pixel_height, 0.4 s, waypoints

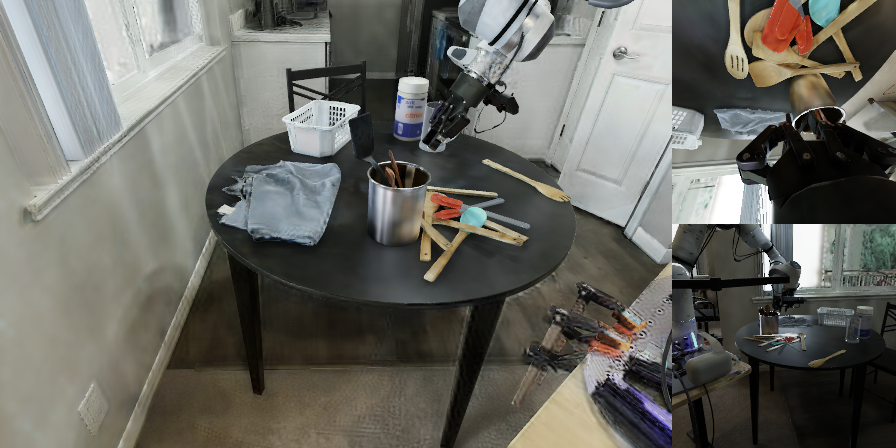R 229 350 873, -52 85 -12, 14 -6 -99, 35. Camera 551, 1 56 83, 100 -1 0

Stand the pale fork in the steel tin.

R438147154503518439501
